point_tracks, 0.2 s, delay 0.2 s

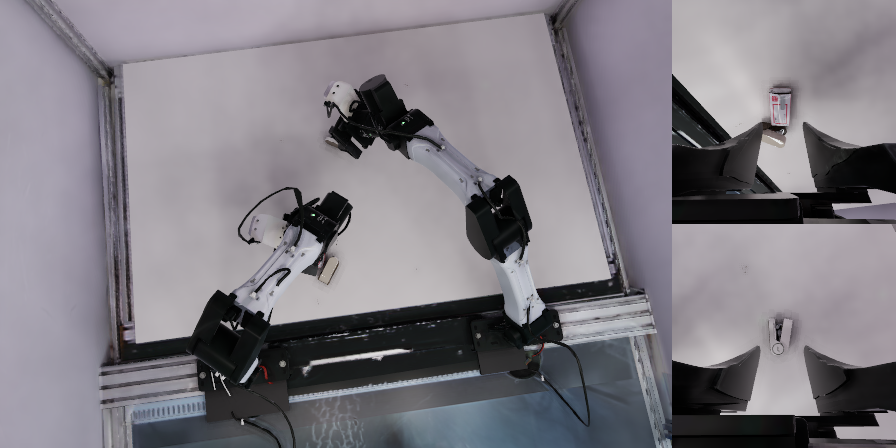R 28 -213 1165, -62 -15 77, 45 -87 19, 67. L -64 60 1105, -32 12 94, 23 -95 20, 58. Camera 1163, 0 -20 -98
0: (383.9, 133.7, 1.073)
1: (339.7, 148.5, 1.156)
2: (356.3, 117.5, 1.173)
10: (323.3, 246.9, 0.993)
11: (311.1, 234.4, 1.113)
12: (302.8, 268.2, 1.097)

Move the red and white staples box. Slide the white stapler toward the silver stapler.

0: (384.1, 133.4, 1.073)
1: (339.8, 147.8, 1.156)
2: (356.3, 117.1, 1.173)
10: (322.8, 247.5, 0.991)
11: (310.0, 235.4, 1.112)
12: (301.6, 269.2, 1.095)
